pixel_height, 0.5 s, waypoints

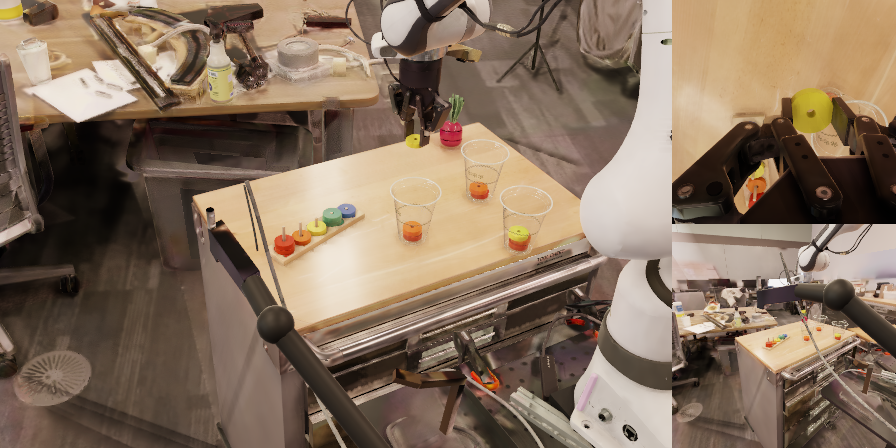R 152 742 1280, 0 100 0, 69 -1 -73, 36. Camera 913, 0 59 80, 100 0 0

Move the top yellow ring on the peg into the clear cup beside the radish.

R489123167502495501490
